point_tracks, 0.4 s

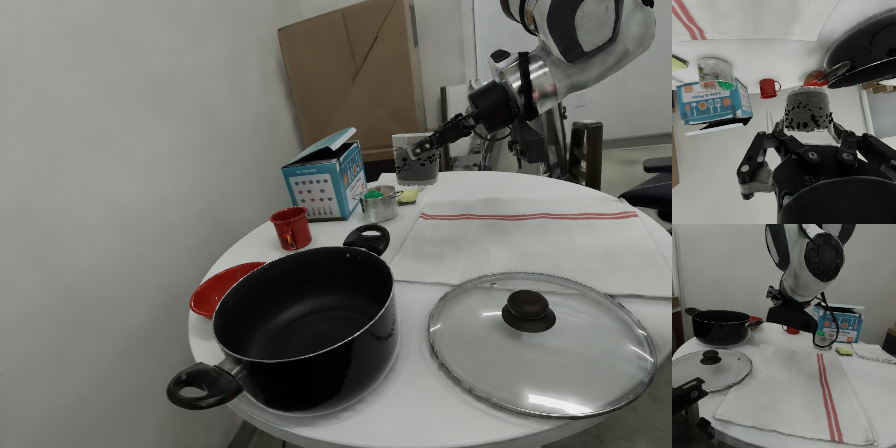R 131 -123 601, -82 43 37, -27 27 -92, 78. Camera 362, -22 -89 -39
0: (480.7, 113.6, 0.557)
1: (414.4, 149.9, 0.646)
2: (410.2, 154.5, 0.556)

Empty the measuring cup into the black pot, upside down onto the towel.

0: (462.3, 117.7, 0.528)
1: (393.3, 160.4, 0.587)
2: (390.8, 159.1, 0.532)
